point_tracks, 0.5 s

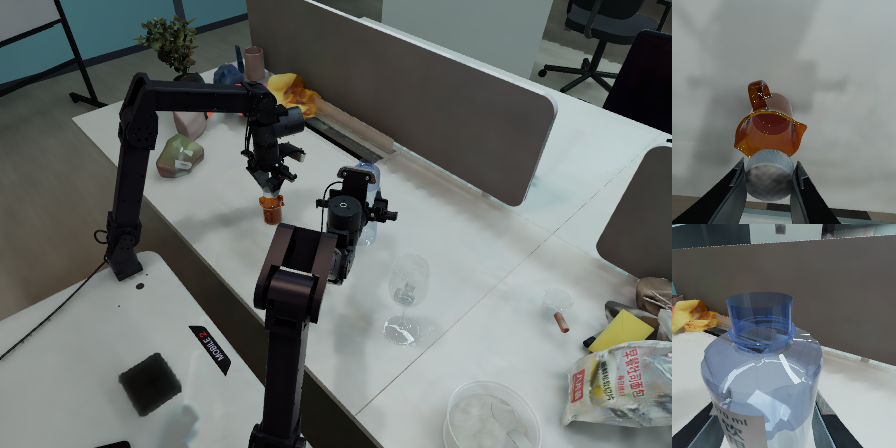R 63 -77 1018, 29 -63 72, 96 19 -22, 55. L -164 -84 1161, 0 75 67, 75 44 -49, 33. Camera 838, 0 -73 -69
0: (350.1, 223.4, 0.932)
1: (348.4, 185.9, 1.026)
2: (381.6, 191.8, 1.010)
10: (265.6, 149.3, 1.081)
11: (277.7, 194.8, 1.147)
12: (263.1, 186.1, 1.174)

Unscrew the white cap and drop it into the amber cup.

0: (342.6, 235.2, 0.918)
1: (348.9, 199.2, 1.011)
2: (364.6, 202.0, 1.004)
10: (266.4, 157.9, 1.098)
11: (279.5, 203.1, 1.164)
12: (261.2, 191.6, 1.196)
